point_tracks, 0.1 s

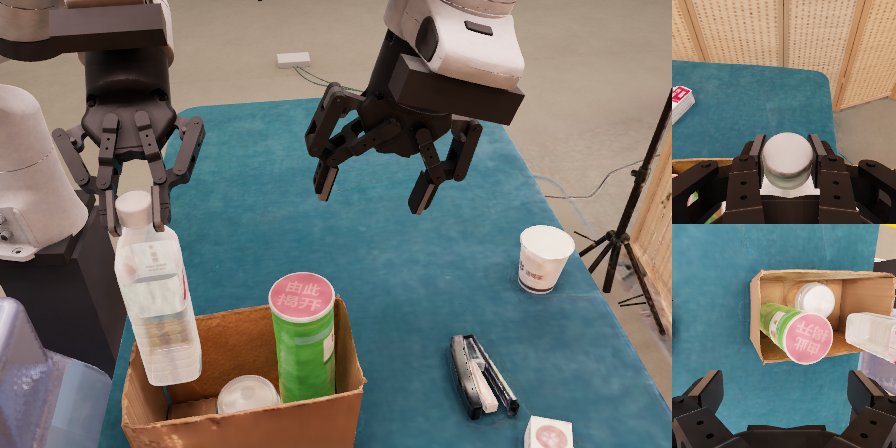R 32 -24 563, -29 77 56, -94 -13 -32, 85. L -176 -11 540, 15 95 -28, -98 11 -13, 29. Camera 660, -1 -77 -63
0: (418.8, 79.5, 0.495)
1: (421.6, 205.3, 0.580)
2: (316.4, 189.3, 0.546)
10: (128.8, 91.1, 0.573)
11: (107.1, 215.1, 0.536)
12: (164.7, 208.9, 0.543)

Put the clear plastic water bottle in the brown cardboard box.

0: (418.6, 79.7, 0.495)
1: (421.4, 205.5, 0.580)
2: (316.2, 189.5, 0.546)
10: (140.6, 134.4, 0.596)
11: (137.0, 254.7, 0.563)
12: (159.3, 252.1, 0.566)
